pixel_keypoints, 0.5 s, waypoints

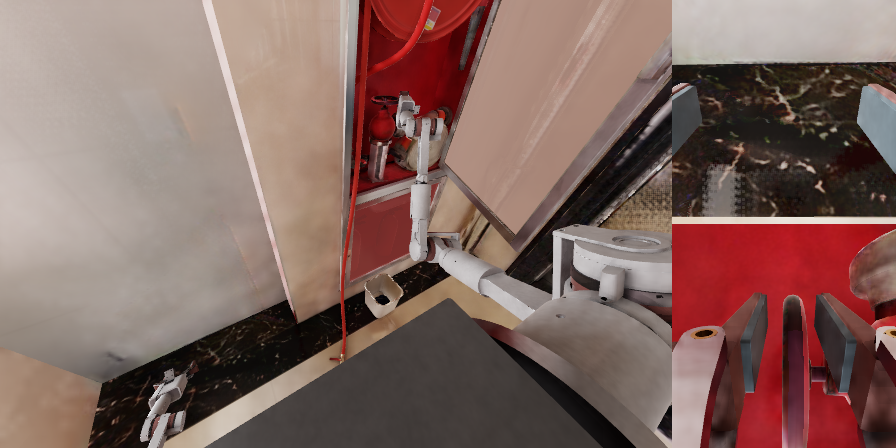R 254 -479 843, 14 -66 74, 0 75 66, 27. L -635 598 889, -36 9 93, 88 -30 37, 78. Base. Head -29 41. Camera 1452, 0 -75 -66

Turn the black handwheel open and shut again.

R551330501561312495559327486 L338741500361705500334724500 B500500500 E500500
